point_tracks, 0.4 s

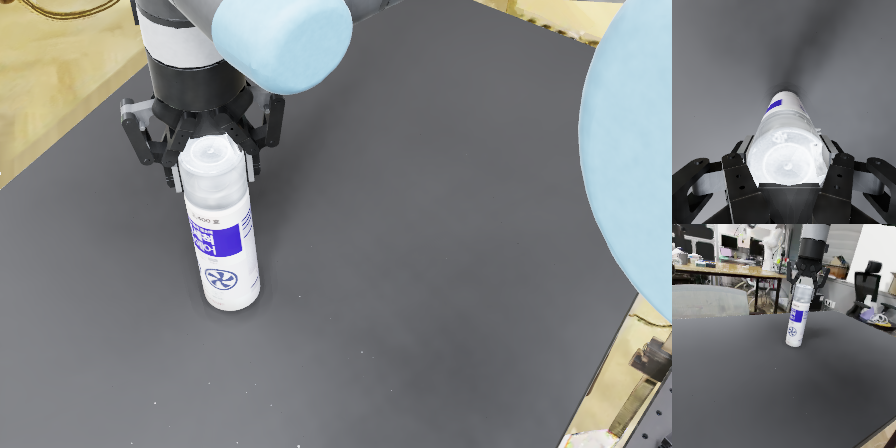R -112 -50 814, 0 62 79, 98 -15 13, 55. Camera 800, 0 -62 -78
0: (197.8, 70.3, 0.720)
1: (171.8, 175.6, 0.809)
2: (254.0, 163.6, 0.819)

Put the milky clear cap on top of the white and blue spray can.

0: (198.1, 74.5, 0.724)
1: (194.8, 176.3, 0.815)
2: (232.9, 170.6, 0.820)
